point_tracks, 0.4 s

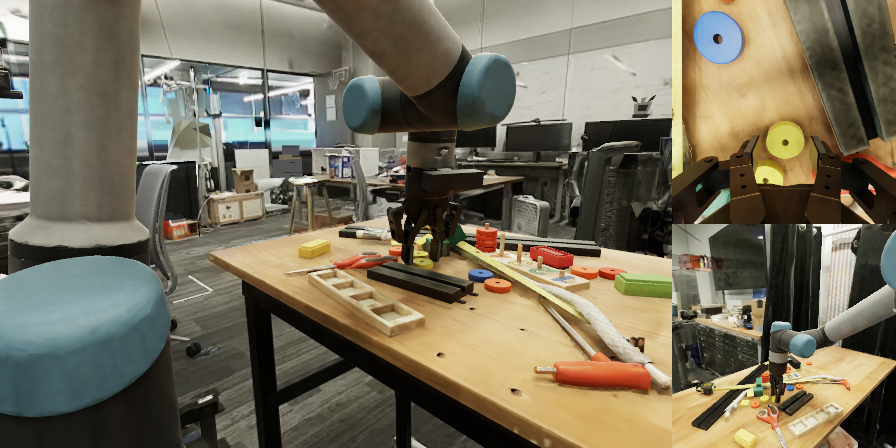R 150 52 672, -1 95 31, -94 9 -32, 44. Camera 218, -2 -98 -21
0: (427.6, 186.2, 0.635)
1: (437.5, 251.4, 0.683)
2: (405.5, 255.7, 0.662)

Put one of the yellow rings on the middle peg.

0: (427.5, 188.1, 0.637)
1: (427.6, 254.5, 0.676)
2: (415.6, 256.1, 0.669)
